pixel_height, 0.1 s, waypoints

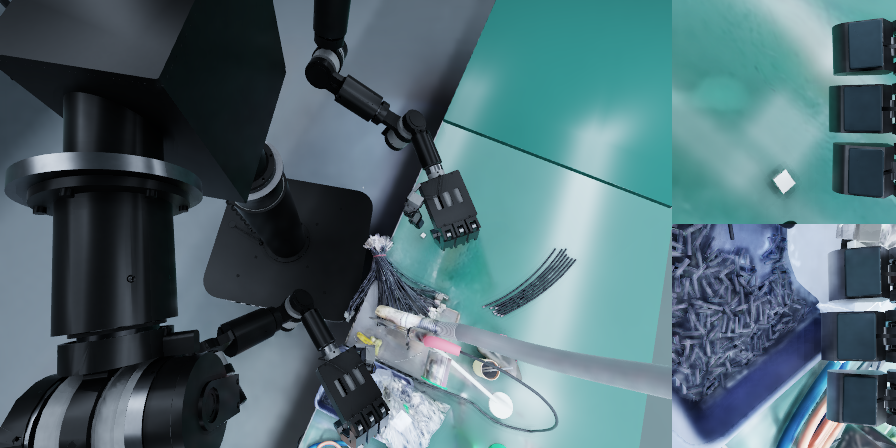R 66 899 -173, -11 94 -33, 11 34 93, 27, tips -111 -69 128, -99 -99 124, -75 -117 125, -52 -136 119. L 261 850 269, 2 99 12, 84 5 -55, 29, tips -112 68 129, -100 102 127, -77 121 127, -53 138 119. Base. Camera 920, 0 95 32, 100 0 0

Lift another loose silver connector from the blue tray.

R362404019500475500499t498500500i500500500m500500500r500500500 L428230069500500499499t500500500i500500500m500500500r500500500 B500500500
